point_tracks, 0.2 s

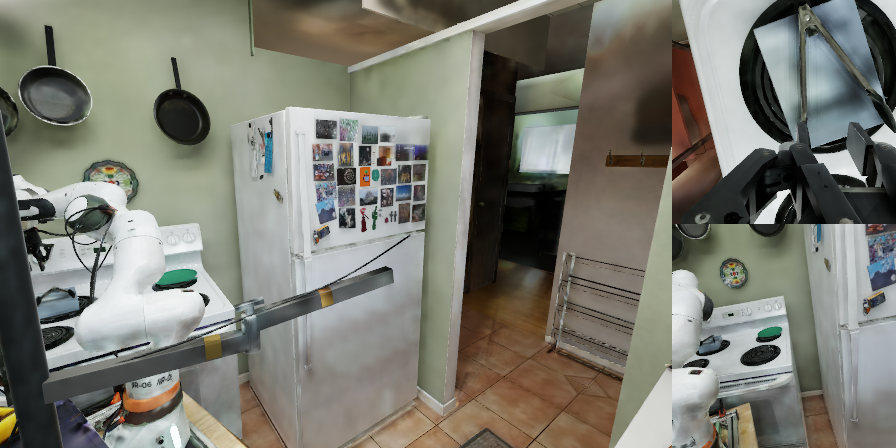R -1098 162 1152, -7 92 39, 93 -8 37, 34. Camera 587, 0 -98 -20
0: (25.8, 238.8, 1.105)
1: (26.4, 269.3, 1.142)
2: (45.3, 267.3, 1.162)

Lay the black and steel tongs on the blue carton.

done
